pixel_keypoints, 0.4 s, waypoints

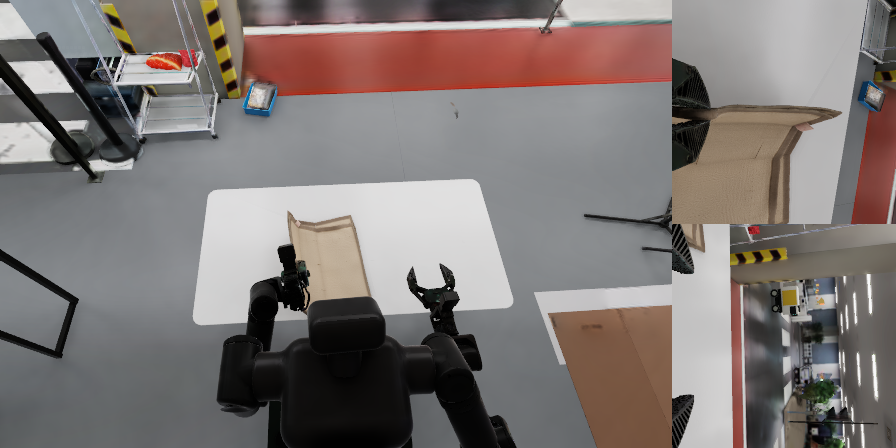R 310 129 1362, -13 -83 55, 99 -8 12, 95. L -139 139 1362, -8 -24 97, 98 -22 3, 9. Camera 1404, 1 -50 -87

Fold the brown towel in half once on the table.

R597602500572557500604553500 L473563484476543485470544486
